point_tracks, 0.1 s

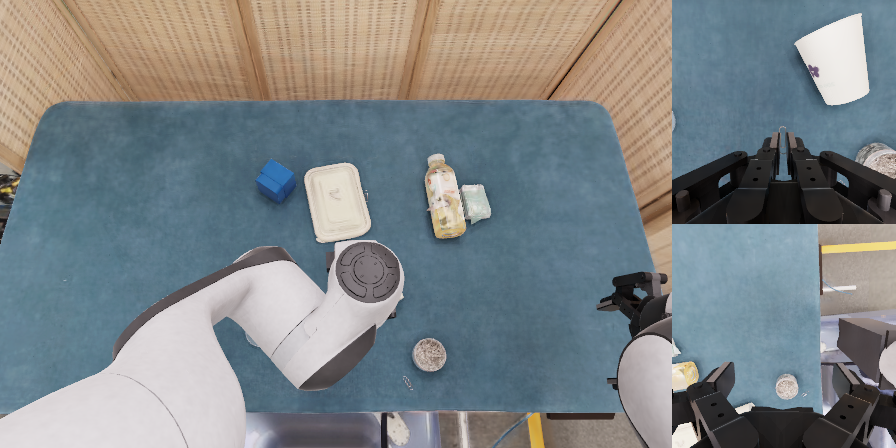R 352 153 533, 0 38 93, -9 92 -37, 85. L 34 168 741, 0 36 93, 100 -6 2, 6. Camera 853, 0 -36 -93
0: (684.0, 330.5, 0.422)
1: (605.4, 302.7, 0.553)
2: (618.2, 387.5, 0.514)
10: (358.7, 306.6, 0.629)
11: (362.8, 318.3, 0.741)
12: (348.0, 319.2, 0.740)

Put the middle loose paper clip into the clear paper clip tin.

0: (683.7, 330.2, 0.422)
1: (605.2, 302.5, 0.553)
2: (618.0, 387.3, 0.514)
10: (379.7, 314.8, 0.624)
11: (378.9, 325.5, 0.736)
12: (367.6, 326.1, 0.736)
